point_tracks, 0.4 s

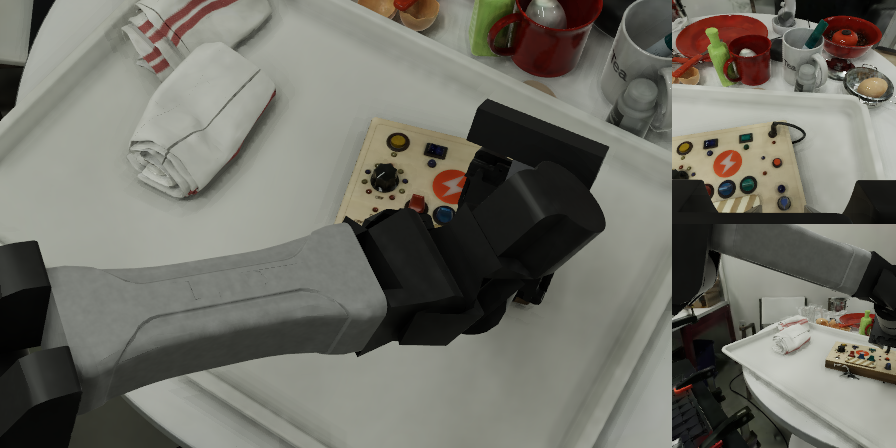R 149 15 815, 40 -36 85, 88 40 -25, 36. Camera 817, 0 -52 -86
0: (473.4, 302.7, 0.713)
1: (481.8, 228.5, 0.822)
2: (543.8, 255.2, 0.808)

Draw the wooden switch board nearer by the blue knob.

0: (467.4, 307.5, 0.726)
1: (473.4, 234.7, 0.836)
2: (534.1, 261.3, 0.823)
